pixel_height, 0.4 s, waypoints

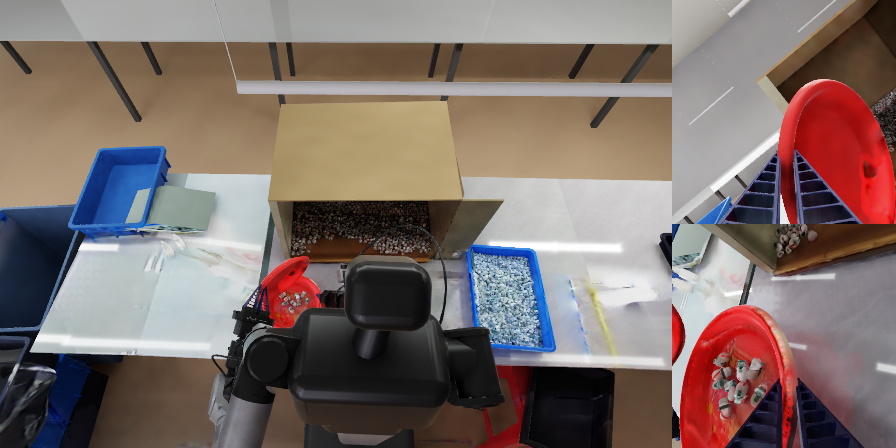R -81 1251 494, -64 59 50, 75 62 23, 13. L -233 1033 431, 24 -27 93, 79 61 -3, 13. Camera 1327, -2 85 53, 100 2 0

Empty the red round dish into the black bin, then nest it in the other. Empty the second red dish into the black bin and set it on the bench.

R320294076500500500487 L262286302500500500487
